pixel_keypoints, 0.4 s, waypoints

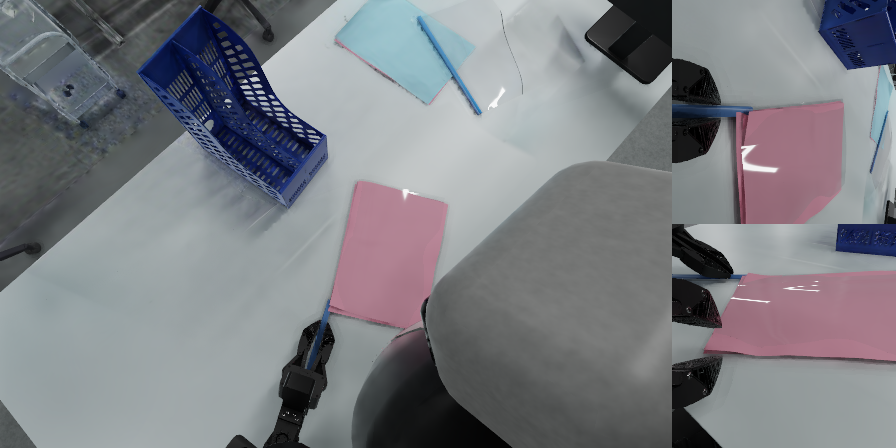R 224 195 786, -70 2 72, 69 28 67, 28. L -30 223 815, 26 -64 72, 95 30 -8, 12. Camera 860, 0 -22 -98

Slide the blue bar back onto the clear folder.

R660627498595618488609615503 L462754479489678481471668482
